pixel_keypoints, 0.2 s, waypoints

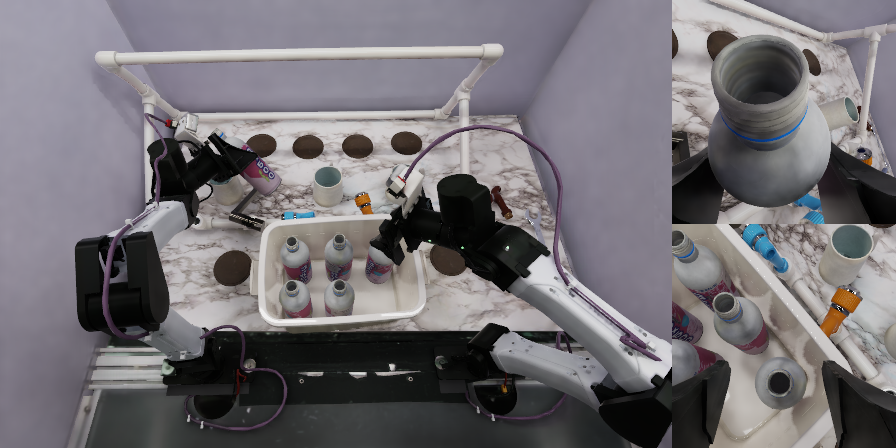R 98 4 702, -73 -21 65, 57 -72 40, 73. L -224 -163 849, 52 -64 57, 68 -10 -73, 64. Camera 855, 0 -49 -87

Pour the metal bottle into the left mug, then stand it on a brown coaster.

R603526503535533501561480506 L373447513415399526408427521
